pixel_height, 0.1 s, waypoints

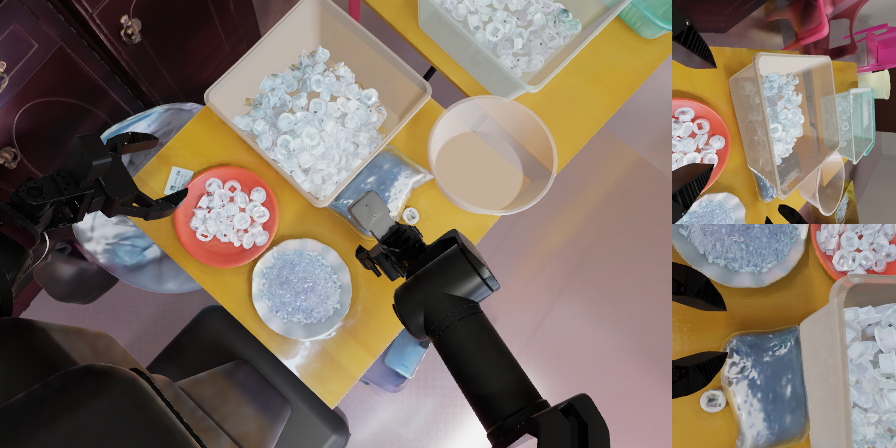R 72 1005 151, -25 93 27, 74 0 68, 45. L -260 878 260, 68 59 43, 53 1 -85, 94. Camera 1071, 0 98 18, 100 0 0

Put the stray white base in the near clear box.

R393235063495504494501
